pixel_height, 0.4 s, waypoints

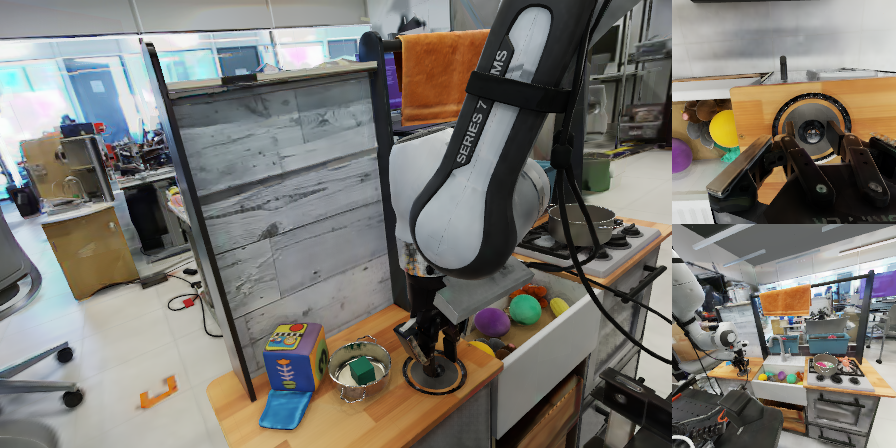R 104 402 442, 3 100 0, -86 2 -51, 42. Camera 538, -5 33 94, 99 14 0

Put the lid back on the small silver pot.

R434360133500499504500
